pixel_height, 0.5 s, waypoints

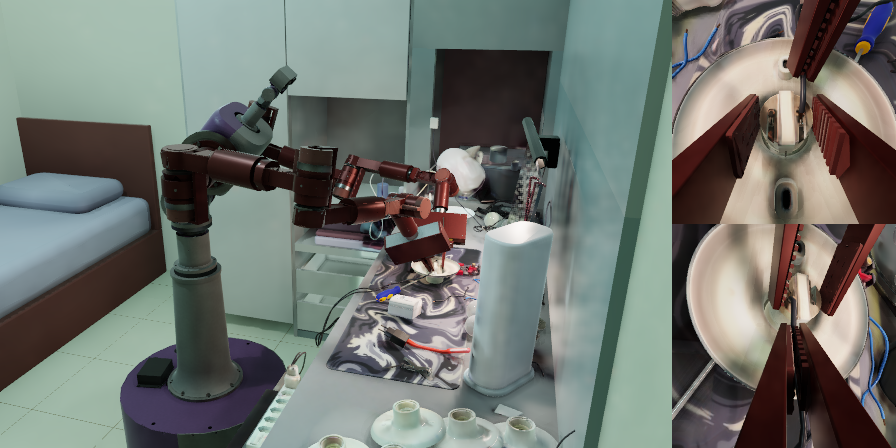R 270 690 1536, 42 79 44, 91 -37 -20, 2. L 292 697 1574, -15 70 -70, -98 0 21, 33. Base. Camera 754, 0 34 94, 100 0 0

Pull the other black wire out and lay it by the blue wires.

R430264072501500499498 L436263056501499499467 B500500500
